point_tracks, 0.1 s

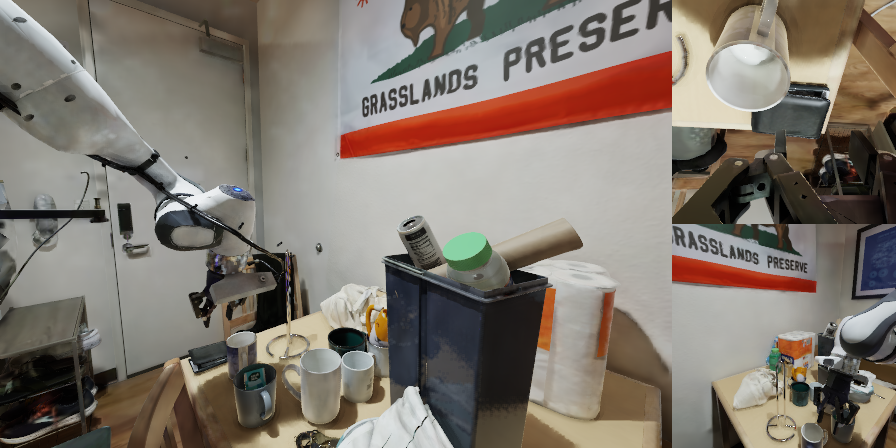R -294 237 675, -28 88 38, -72 7 -69, 51. Camera 481, 0 -99 -12
0: (223.7, 280.3, 0.629)
1: (232.1, 314.6, 0.699)
2: (203.1, 323.6, 0.650)

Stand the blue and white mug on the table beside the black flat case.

0: (221.4, 280.1, 0.623)
1: (229.8, 314.5, 0.693)
2: (200.6, 323.5, 0.645)
